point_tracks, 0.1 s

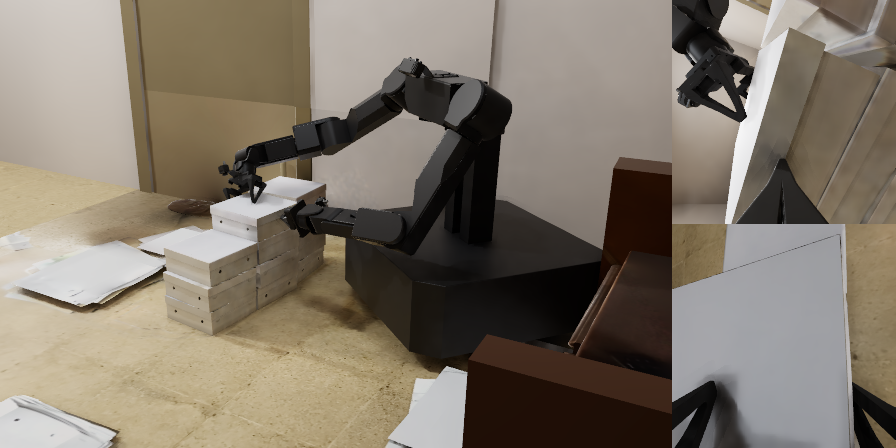R -301 -67 2150, -3 93 -36, -74 22 63, 100. L -163 -21 2068, -70 -6 71, 36 83 43, 0. Camera 972, 0 -94 -34
0: (246.0, 170.1, 2.193)
1: (255.6, 199.0, 2.112)
2: (231.3, 207.8, 2.188)
10: (309.8, 219.2, 1.983)
11: (285.1, 219.8, 2.072)
12: (282.6, 214.5, 2.064)

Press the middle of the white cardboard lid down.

0: (245.7, 171.6, 2.201)
1: (254.6, 200.9, 2.121)
2: (231.1, 209.3, 2.199)
10: (310.7, 221.8, 1.979)
11: (286.1, 223.1, 2.069)
12: (283.5, 217.7, 2.061)
